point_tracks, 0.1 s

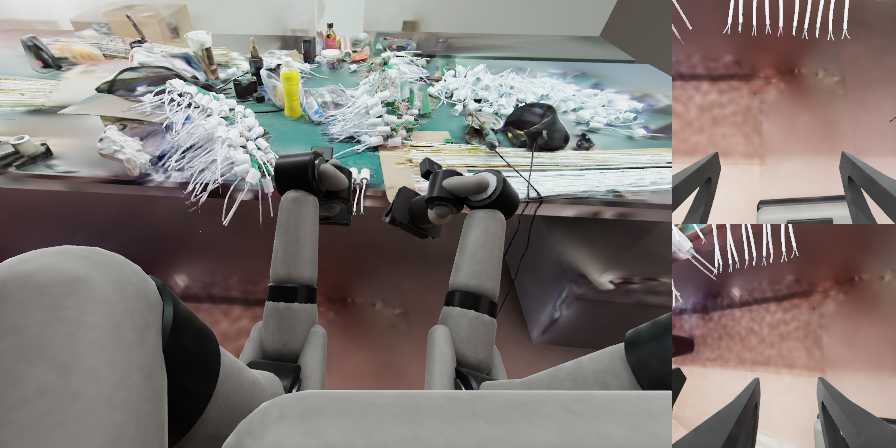R 119 -7 685, -40 16 90, 87 39 31, 36. L -29 -20 687, 2 20 98, 100 4 -3, 75. Base. Camera 623, 0 -70 -71
0: (432.2, 209.0, 0.577)
1: (382.6, 215.2, 0.676)
2: (404.7, 226.0, 0.694)
10: (317.4, 198.5, 0.569)
11: (344.9, 215.6, 0.685)
12: (299.3, 213.6, 0.688)
base: (0.000, 0.000, 0.000)

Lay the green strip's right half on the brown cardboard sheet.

0: (432.2, 209.0, 0.577)
1: (382.7, 215.4, 0.676)
2: (404.6, 226.0, 0.694)
10: (317.3, 198.4, 0.569)
11: (345.0, 215.4, 0.685)
12: (299.1, 213.4, 0.688)
base: (0.009, 0.002, -0.002)
